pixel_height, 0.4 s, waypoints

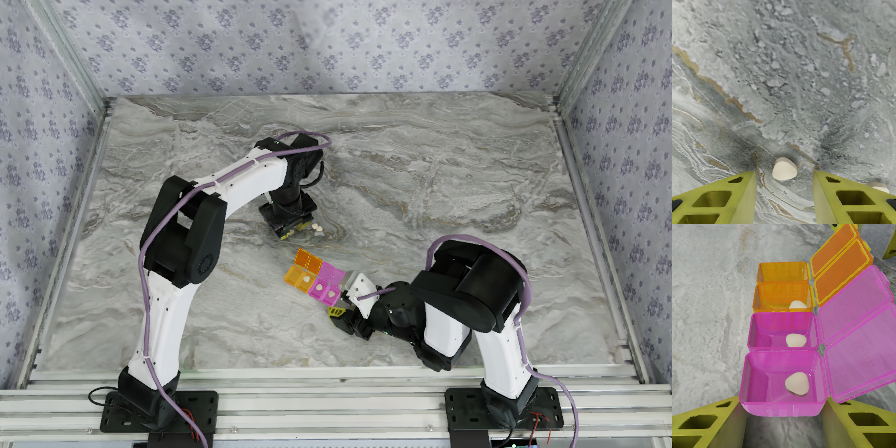R -3 951 370, -79 42 45, 50 0 87, 38. L -103 944 530, 0 100 -2, 84 1 55, 26. Camera 963, -1 87 50, 100 1 0

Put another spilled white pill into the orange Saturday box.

R339301012499500500462 L291230013501499500501
